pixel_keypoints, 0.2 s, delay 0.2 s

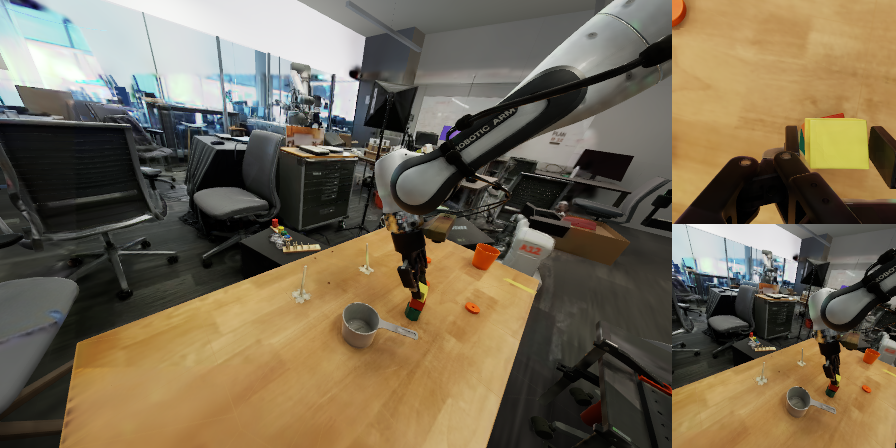R 215 169 538, 27 95 15, -59 29 -75, 51. Camera 452, 12 -89 -44

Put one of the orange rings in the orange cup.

R572513488587568496577591480
